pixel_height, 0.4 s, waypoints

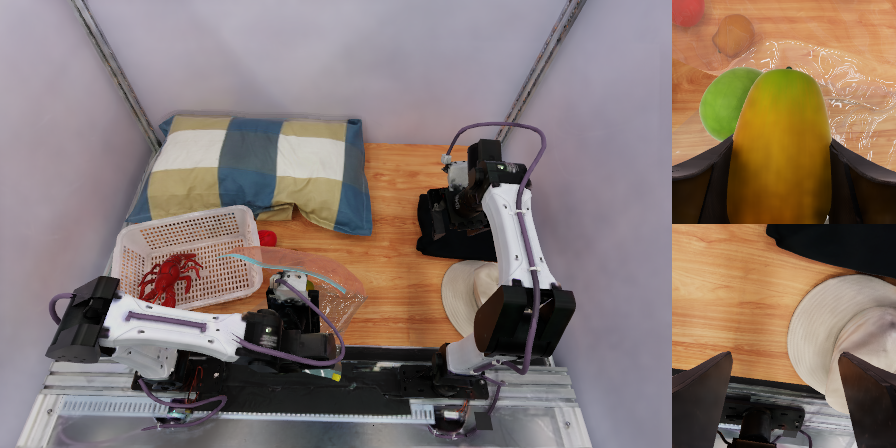R 289 712 442, -6 95 32, 99 1 15, 81. L -59 755 283, 14 45 88, 99 -10 -11, 54. Camera 919, 2 84 54, 100 -2 0

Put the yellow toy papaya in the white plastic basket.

R452231207500500500499 L266279187491456499460
